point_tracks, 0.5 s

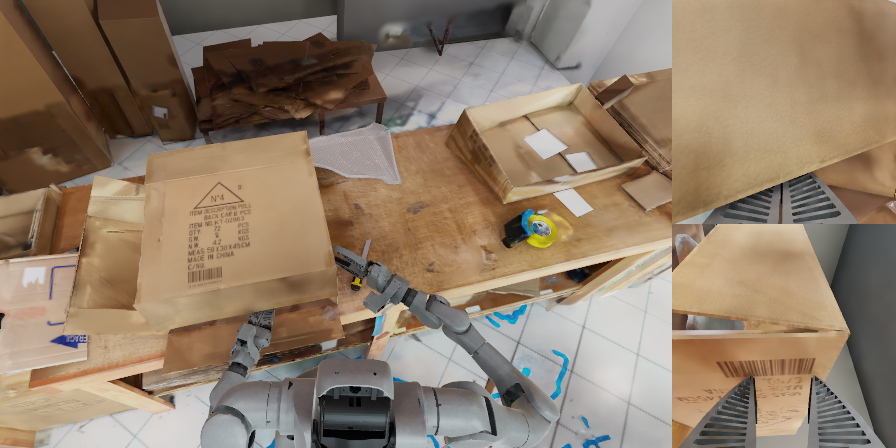R 7 100 1207, -83 -48 28, 3 -54 -84, 61. L -213 241 1256, 28 -72 64, 96 24 -14, 0. Camera 1309, 2 -55 -84
0: (370.9, 274.9, 1.173)
1: (337.9, 261.3, 1.241)
2: (338.7, 249.2, 1.173)
10: (256.4, 329.7, 1.180)
11: (274.1, 297.9, 1.255)
12: (268.5, 296.2, 1.258)

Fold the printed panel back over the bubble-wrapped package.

0: (370.9, 274.8, 1.173)
1: (337.9, 261.3, 1.241)
2: (338.7, 249.3, 1.173)
10: (263.5, 330.0, 1.200)
11: (280.2, 298.6, 1.275)
12: (274.6, 297.0, 1.278)
